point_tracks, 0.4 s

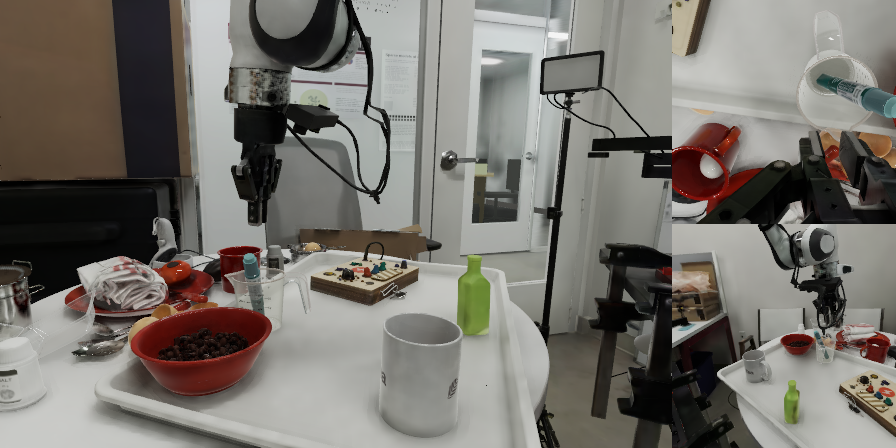R -123 -12 625, -7 96 27, -25 24 -94, 16. Camera 276, 0 -99 -17
0: (258.9, 138.7, 0.593)
1: (262.5, 213.8, 0.642)
2: (252.6, 218.8, 0.608)

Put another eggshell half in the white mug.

0: (223.9, 192.0, 0.664)
1: (225.2, 257.9, 0.705)
2: (214.7, 263.1, 0.671)
